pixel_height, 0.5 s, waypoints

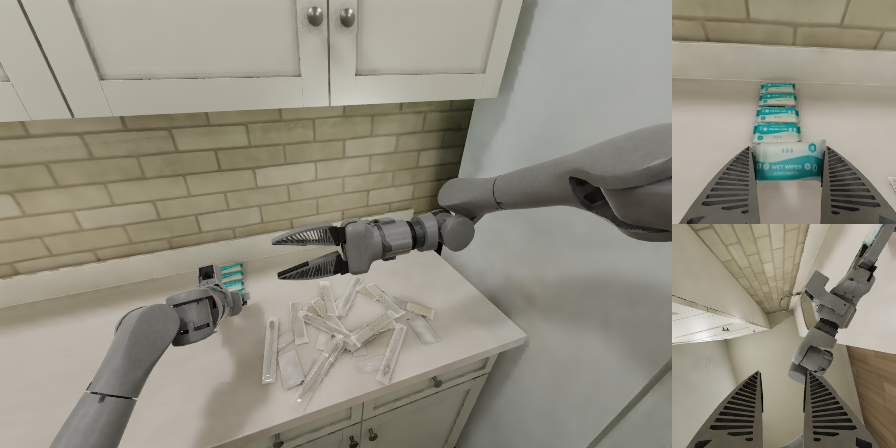R -98 298 391, -97 2 -26, 8 97 -23, 57. L -310 588 569, -18 66 73, 95 -7 29, 89. Base. Camera 651, 0 50 86, 100 1 0

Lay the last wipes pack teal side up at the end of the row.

R283258352500500500501 L225300067497498508494 B500500500
